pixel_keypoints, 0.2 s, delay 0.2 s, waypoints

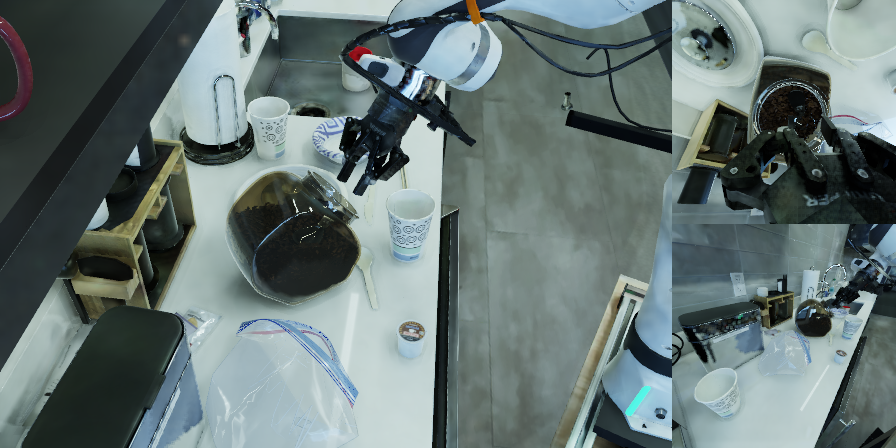R 27 -70 1201, -48 83 28, 61 55 -57, 40. Camera 915, 0 -75 -66

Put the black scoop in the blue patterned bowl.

R532373517488455512513481515
